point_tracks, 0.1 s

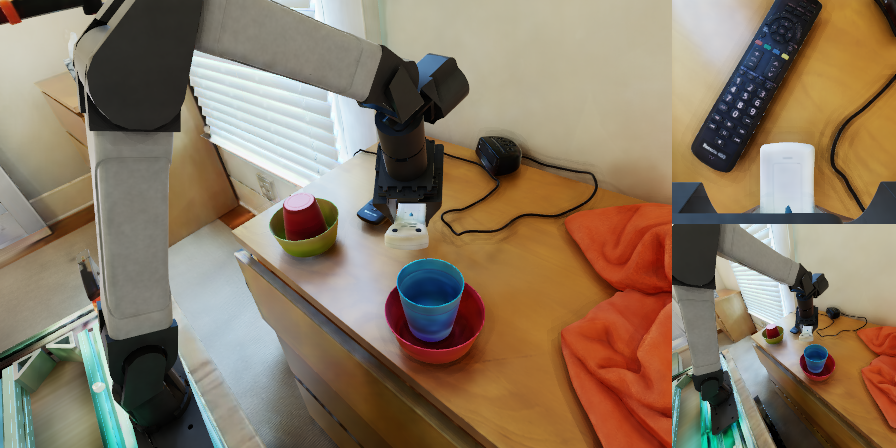R 114 -6 632, 24 42 88, 96 2 -27, 44. Camera 453, -17 -77 -61
0: (402.0, 180.3, 0.527)
1: (389.1, 219.7, 0.641)
2: (430.7, 220.4, 0.624)

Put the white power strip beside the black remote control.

0: (404.2, 199.3, 0.541)
1: (405.6, 233.7, 0.650)
2: (418.5, 233.8, 0.644)
